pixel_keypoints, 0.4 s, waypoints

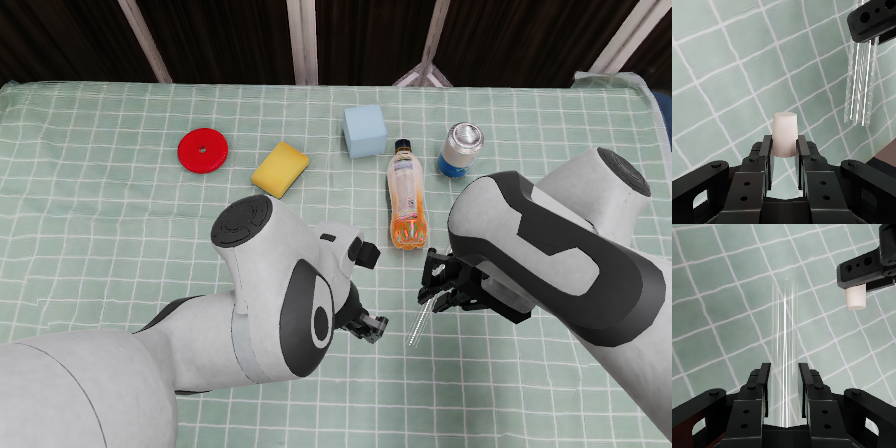R 149 112 733, -44 51 74, -85 -51 -14, 19. L 41 159 720, 41 50 77, 81 19 -56, 15. Camera 843, 1 -36 -93

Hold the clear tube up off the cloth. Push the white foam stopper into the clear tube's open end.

R652564493599610496590598500 L495629492535685489525677480
